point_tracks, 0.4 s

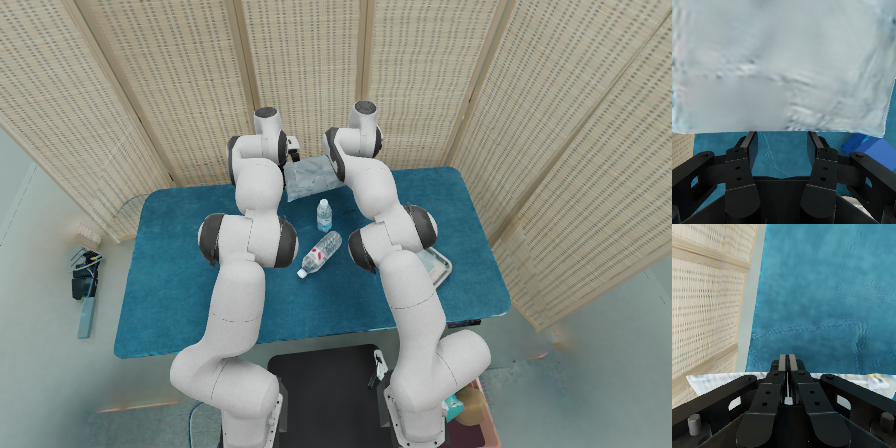R 63 -239 1401, -9 38 92, 31 89 -34, 1. L -212 -163 1355, 0 54 84, 32 80 -51, 45. Camera 1217, 1 -55 -84
0: (356.3, 145.8, 1.291)
1: (351.2, 161.2, 1.405)
2: (352.9, 165.7, 1.398)
10: (275.8, 159.3, 1.254)
11: (282.4, 187.5, 1.338)
12: (278.3, 174.9, 1.372)

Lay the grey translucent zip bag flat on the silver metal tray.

0: (364.7, 137.5, 1.251)
1: (358.6, 154.2, 1.365)
2: (360.3, 158.5, 1.358)
10: (285.8, 149.7, 1.216)
11: (292.1, 179.4, 1.300)
12: (288.0, 166.7, 1.334)
